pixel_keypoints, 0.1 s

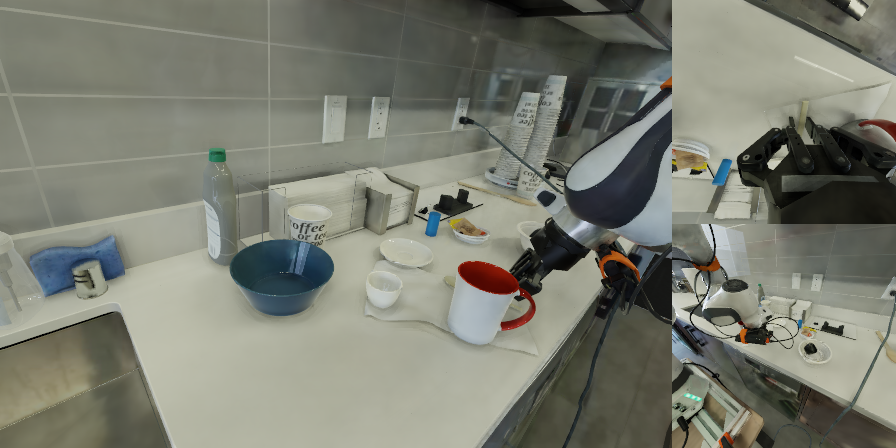R 315 136 622, -40 72 57, -50 34 -79, 26. Camera 378, 8 -90 -43

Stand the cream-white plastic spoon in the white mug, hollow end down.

R711546503663597506660618499
